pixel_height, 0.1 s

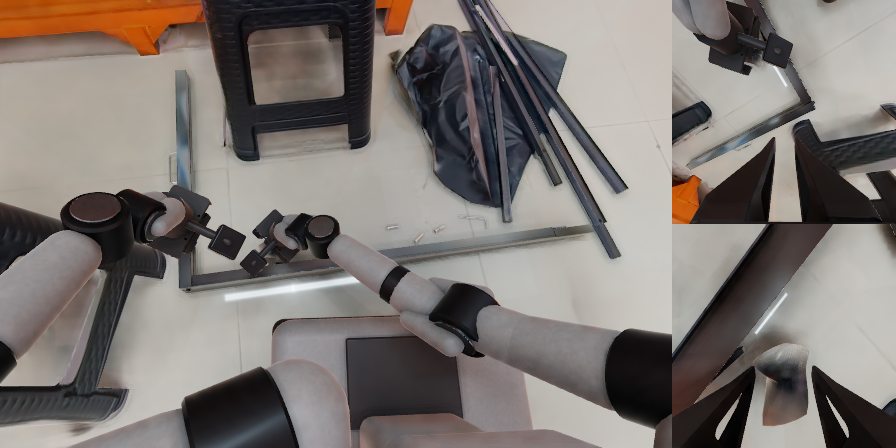R -106 890 228, -29 96 0, -73 -22 64, 58. L -219 656 182, 0 100 1, -39 1 -92, 20. Camera 929, 4 95 30, 100 -5 0

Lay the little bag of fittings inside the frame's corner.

R272243043502499502504 L194236274500500500499
